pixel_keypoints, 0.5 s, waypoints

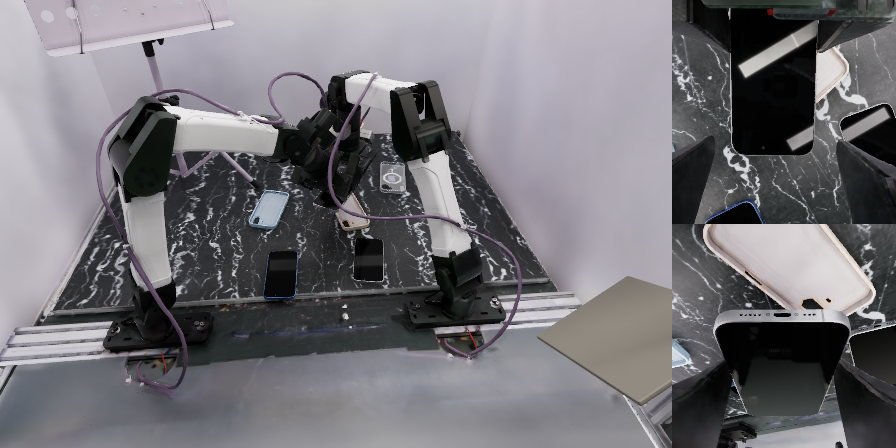R 16 -106 1053, 0 76 65, 91 27 -32, 72. L -18 -82 967, 30 12 95, 90 29 -32, 85. Camera 719, 0 -75 -66

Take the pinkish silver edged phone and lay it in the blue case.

R506378503493435500519445505 L475432509512457508473441507
